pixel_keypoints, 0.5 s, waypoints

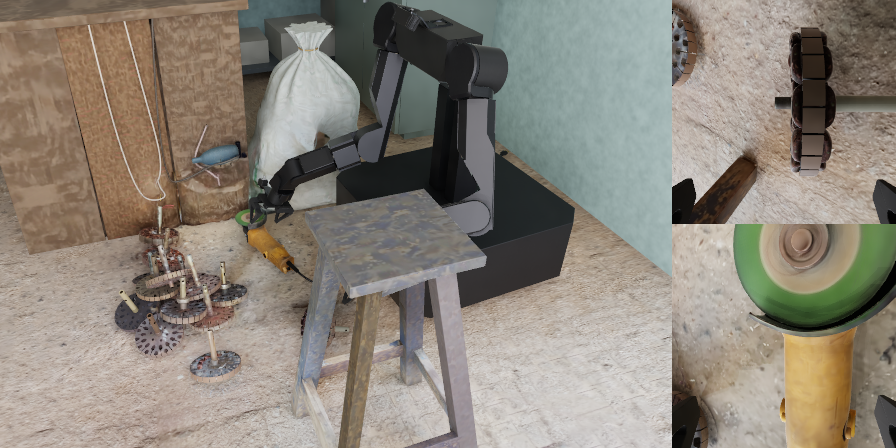R -241 -14 2084, -44 74 51, 74 -2 67, 99. L -12 203 1703, -46 84 28, 75 20 63, 99. Base. Camera 1298, 0 -83 -56

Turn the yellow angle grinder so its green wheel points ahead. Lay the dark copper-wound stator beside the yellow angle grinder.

R445480512418518514444518510 L511580512507636512474628512 B500500500
